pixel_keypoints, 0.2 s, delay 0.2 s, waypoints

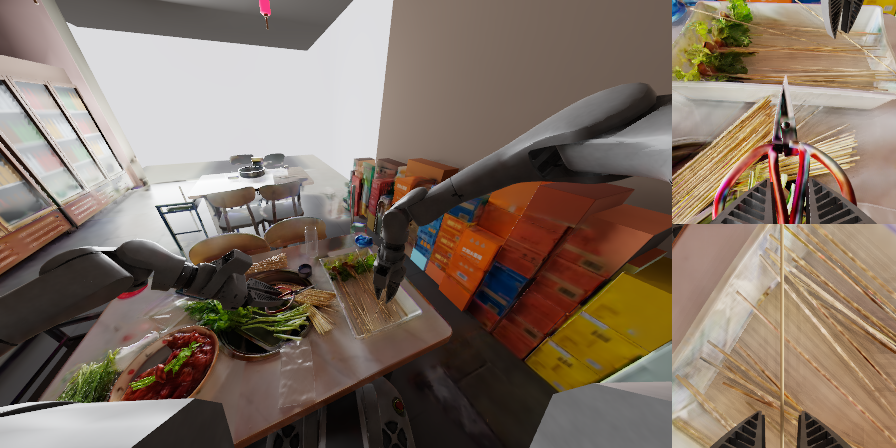R 173 270 687, 1 86 51, -84 -27 47, 22. L -179 227 578, 62 45 64, 46 46 -76, 20. Base. Camera 664, 0 -86 -51

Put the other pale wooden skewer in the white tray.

R551574502550611510544607496 L406597501443613514441606487 B500500500
